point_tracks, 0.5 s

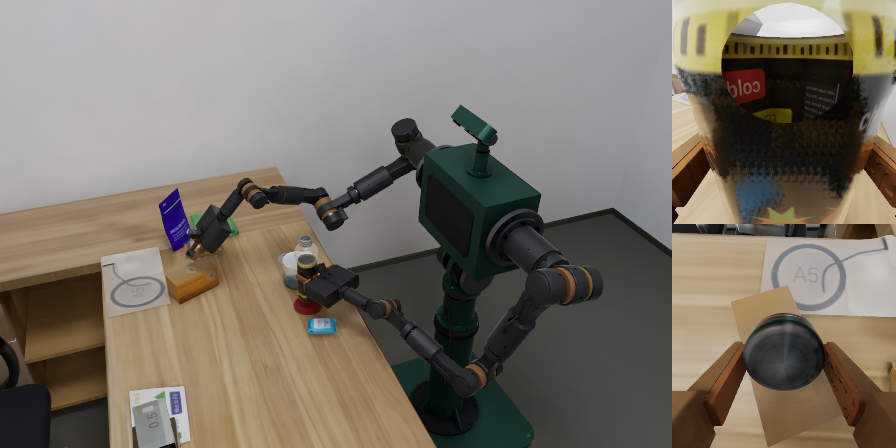R -452 92 1940, -62 75 21, -37 -52 77, 40. L -86 148 1876, -73 -34 60, 69 -42 59, 67. Base. Head 0 48. Camera 1314, 0 -83 -56
0: (216.1, 224.4, 1.915)
1: (196.1, 258.2, 1.917)
2: (192.4, 247.6, 1.963)
10: (336.3, 287.7, 1.804)
11: (317.9, 265.5, 1.901)
12: (297.9, 278.6, 1.850)
base: (0.000, 0.000, 0.000)
head: (0.000, 0.837)

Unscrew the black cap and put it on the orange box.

0: (216.2, 227.0, 1.918)
1: (194.9, 257.1, 1.935)
2: (193.7, 253.6, 1.950)
10: (335.7, 291.5, 1.811)
11: (312.8, 271.9, 1.896)
12: (302.2, 278.9, 1.869)
base: (0.000, 0.000, 0.001)
head: (0.000, 0.835)
